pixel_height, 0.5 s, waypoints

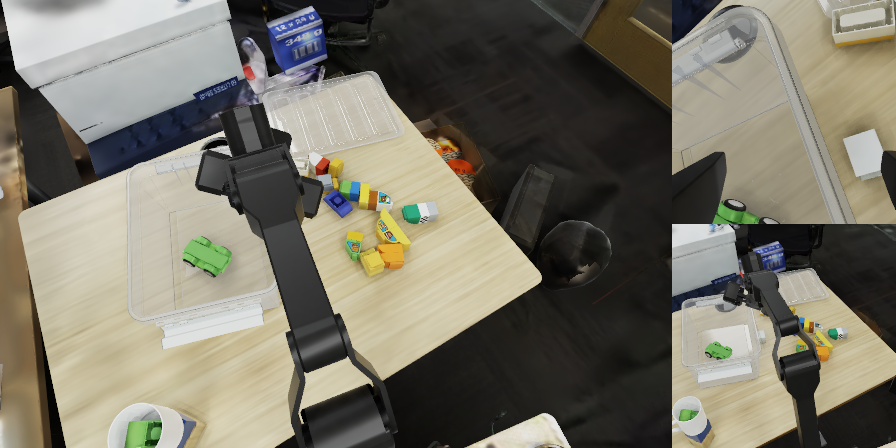R -133 560 375, -24 79 56, 94 34 -9, 67. Camera 749, 0 88 47, 100 0 0

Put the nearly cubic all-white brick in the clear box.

R287193155461555539500
